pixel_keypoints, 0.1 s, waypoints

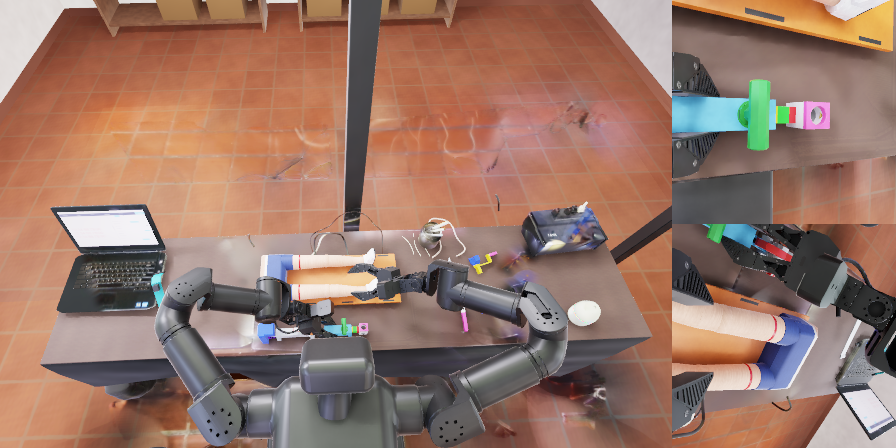R 57 197 1228, -76 14 64, -16 -99 3, 63. L -13 387 1313, 50 45 74, 5 84 -54, 30. Camera 1339, 0 -54 -84

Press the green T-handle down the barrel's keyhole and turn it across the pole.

R549575501523595506516558490 L479647499497668502496651498
